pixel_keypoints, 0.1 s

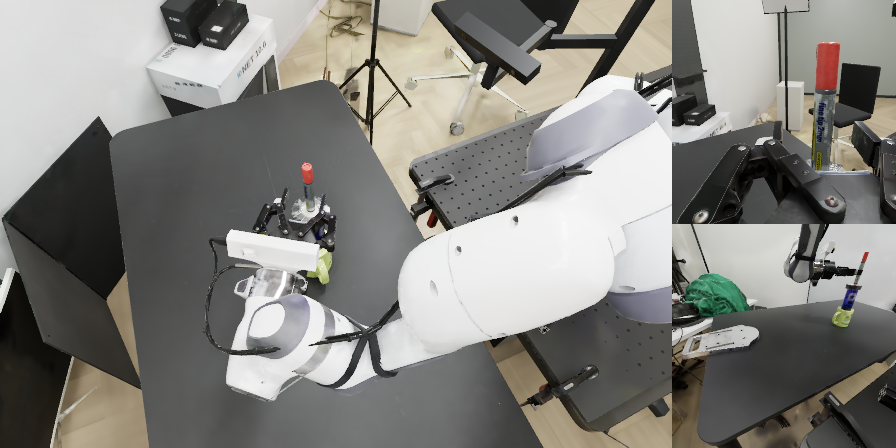R -55 -51 761, 19 -84 51, 98 16 -9, 64. Camera 894, 0 -53 -85

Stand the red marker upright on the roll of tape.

R455543498447451498496463496
